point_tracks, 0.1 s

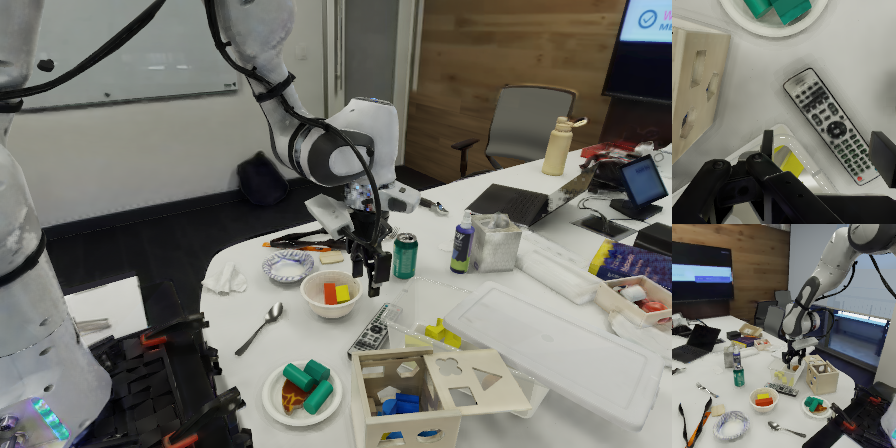R 57 117 786, -1 92 40, -37 -37 85, 71. Camera 651, 0 -89 -45
0: (367.8, 227.9, 0.738)
1: (375.8, 296.4, 0.747)
2: (355.6, 273.1, 0.824)

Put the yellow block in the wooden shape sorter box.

0: (355.9, 216.9, 0.814)
1: (358.0, 279.1, 0.828)
2: (351.0, 256.6, 0.908)
